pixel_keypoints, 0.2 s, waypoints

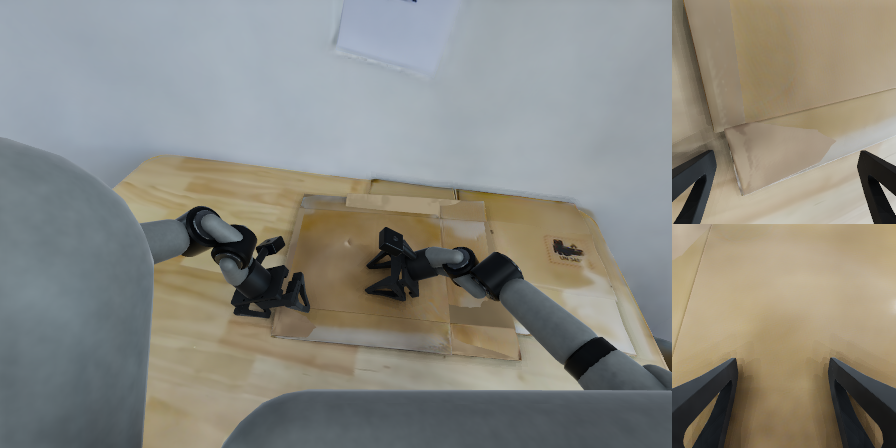R 76 114 702, -82 31 48, 12 -73 67, 59. L -97 165 640, 45 65 61, 88 -23 -41, 90. Base. Camera 611, 1 -69 -72

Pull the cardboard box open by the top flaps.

R589560501535608498536557505 L414576500475623501429633500
